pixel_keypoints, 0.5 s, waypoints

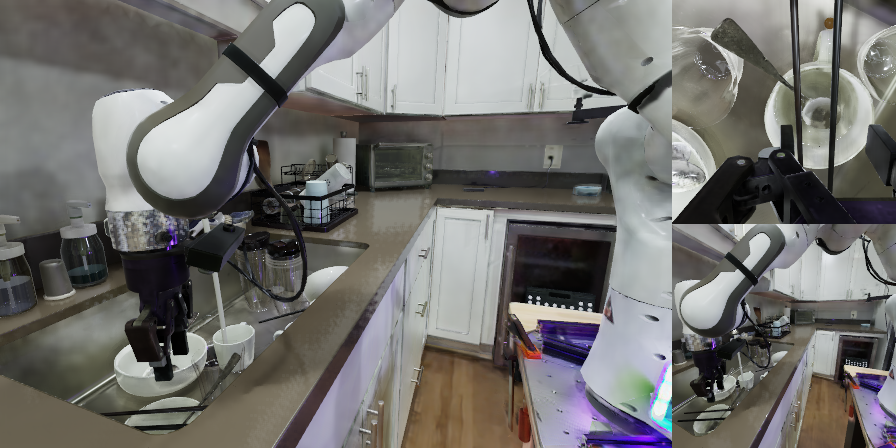R -225 187 476, 4 97 23, 5 23 -97, 52. Camera 278, 0 -97 -23

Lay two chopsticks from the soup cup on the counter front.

R312573496334675496310721496
